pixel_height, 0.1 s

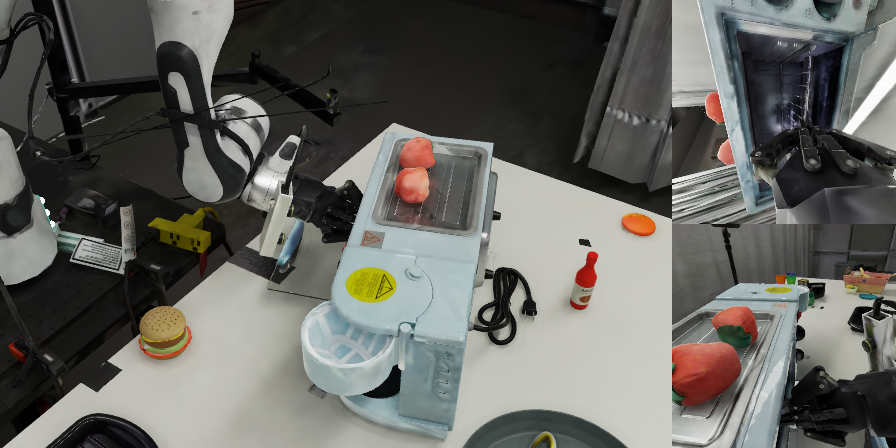R 67 764 923, 92 31 -22, -30 95 8, 6. Camera 860, 0 63 78, 100 1 0

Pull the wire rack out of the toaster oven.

R361226097499500500494
